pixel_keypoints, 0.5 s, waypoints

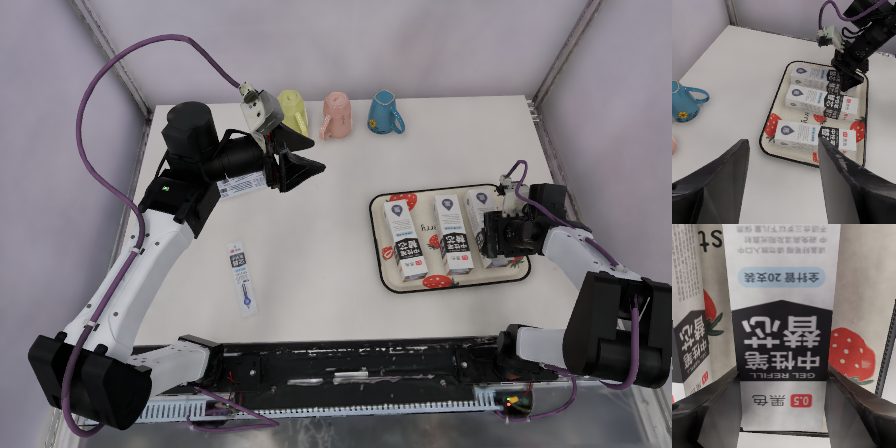R 372 56 942, -10 0 99, 99 -8 10, 55. L -39 -117 675, 93 -28 24, 36 82 -44, 50. Camera 907, -1 -46 -89

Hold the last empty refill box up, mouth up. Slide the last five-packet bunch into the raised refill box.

R686546503647541505673537501 L406422500484419500470372500
